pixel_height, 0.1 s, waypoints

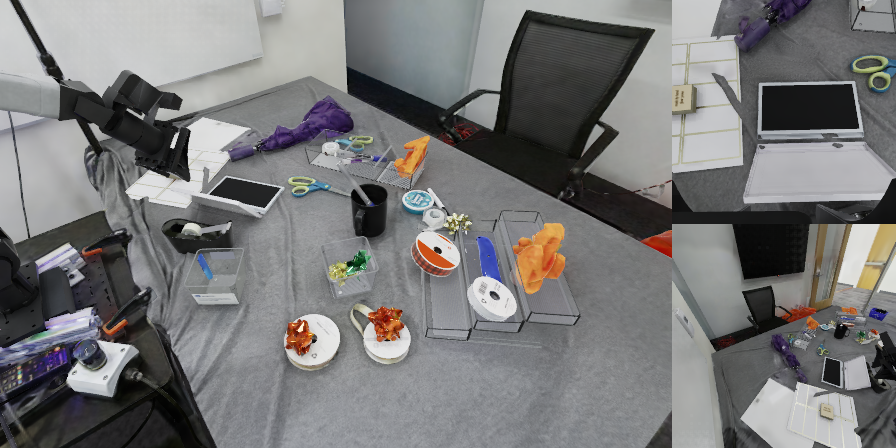R -392 471 705, 24 79 56, 92 0 -38, 57. Camera 623, -4 67 74, 100 6 0

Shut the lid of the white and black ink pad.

R179184143506498498493
